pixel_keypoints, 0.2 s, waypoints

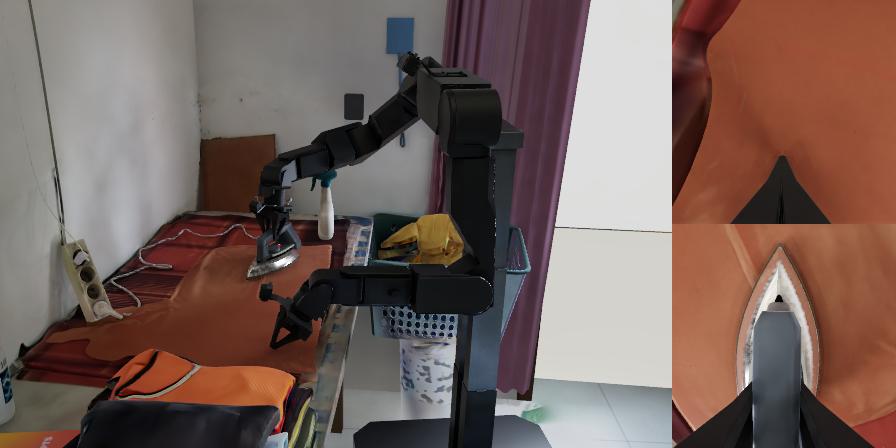R -182 34 1936, -9 99 13, -89 -14 44, 27. L -133 262 1516, -61 76 21, -8 -32 94, 0. Base. Camera 787, 0 -94 -34

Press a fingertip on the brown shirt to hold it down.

R438455501437519504431517498 L474620503441678504441685504 B500500500
